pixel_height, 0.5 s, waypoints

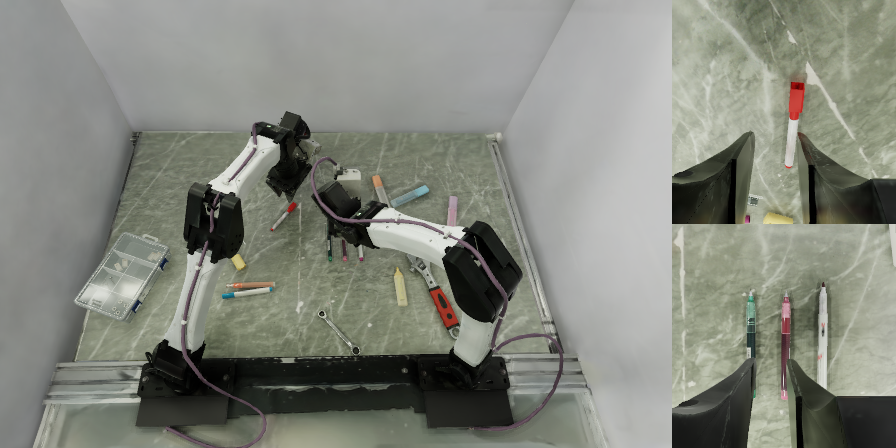R 44 866 531, -4 71 71, 100 1 6, 23. L -104 904 643, 10 97 23, 85 3 -52, 32. Camera 968, 3 85 52, 100 -3 0

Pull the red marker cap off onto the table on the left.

R341223102500500500501 L291201036498507498501
